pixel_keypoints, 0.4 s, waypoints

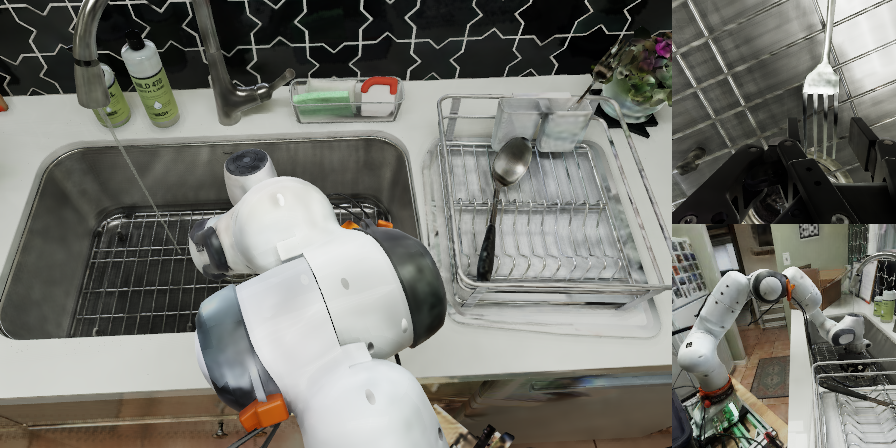R -127 91 1085, 5 56 83, -37 78 -50, 41. Camera 764, -1 -54 -84

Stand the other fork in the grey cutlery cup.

R431517502442556493439568512
